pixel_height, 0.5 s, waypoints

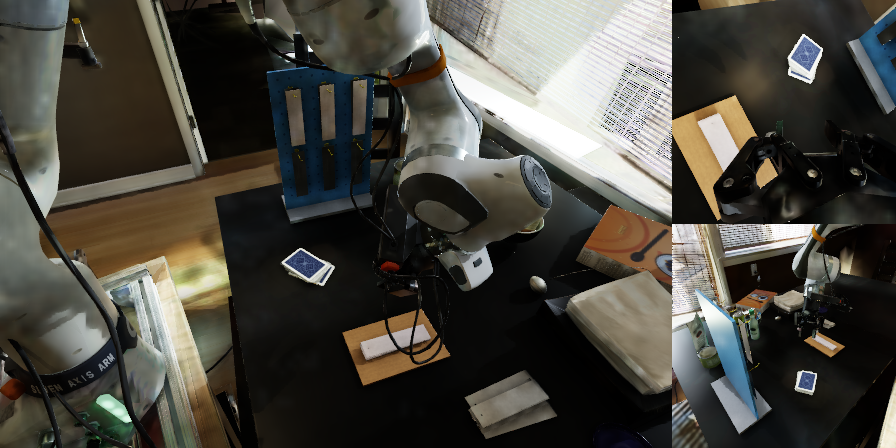R 82 533 485, -44 82 36, 17 -31 93, 62. Camera 626, -2 65 76, 100 2 0

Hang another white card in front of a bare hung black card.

R385326061473456445499
